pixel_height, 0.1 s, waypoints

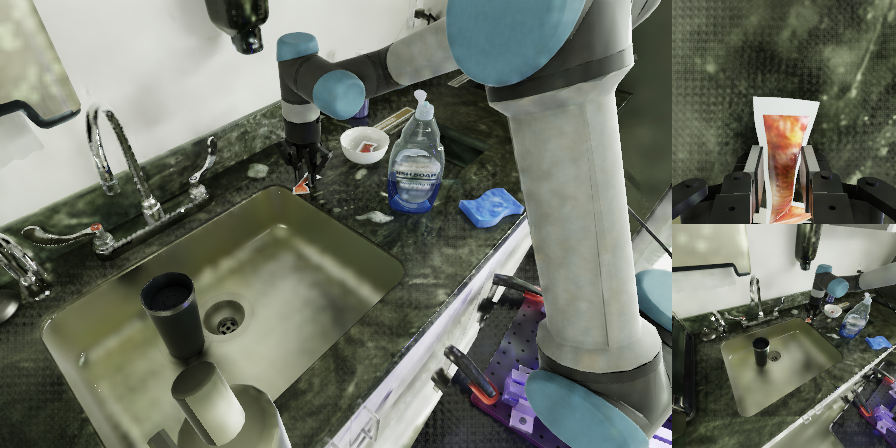R -73 555 737, -1 100 0, 91 0 -42, 21. Camera 576, 0 69 72, 100 1 0

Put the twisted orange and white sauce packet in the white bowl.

R305172033500498500479
